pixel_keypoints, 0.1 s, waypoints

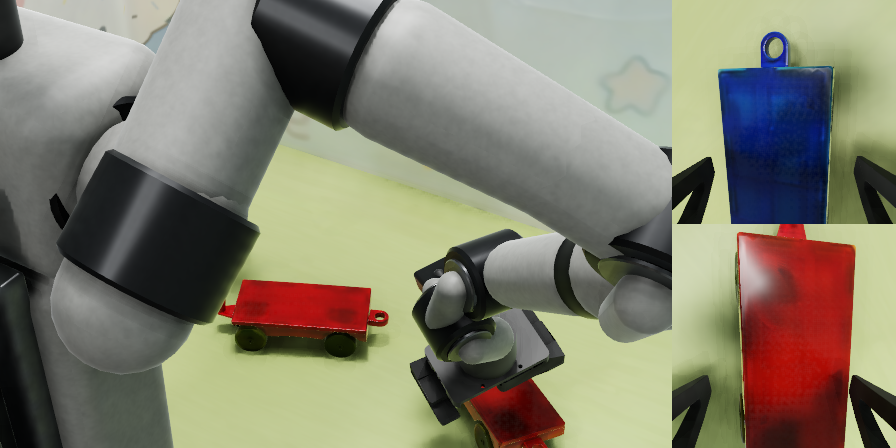R 155 167 1019, 15 52 84, 89 -44 11, 89. L -187 16 1221, 16 54 83, 26 79 -56, 89. Camera 792, 0 -81 -59

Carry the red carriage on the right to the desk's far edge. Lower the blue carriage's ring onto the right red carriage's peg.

R653686517609794516703716517 L319452517357590514341481516
